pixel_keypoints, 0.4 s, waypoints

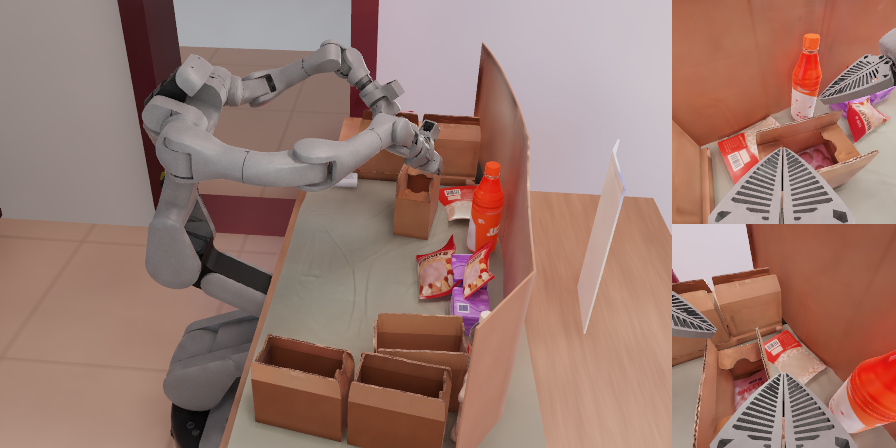R 307 -159 2053, 41 20 89, 83 32 -46, 0. L 248 -248 2167, 62 78 4, -55 48 -68, 0. Camera 1256, 0 -83 -56

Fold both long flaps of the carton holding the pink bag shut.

R599416506607431506613434506 L537347506558395506561391506
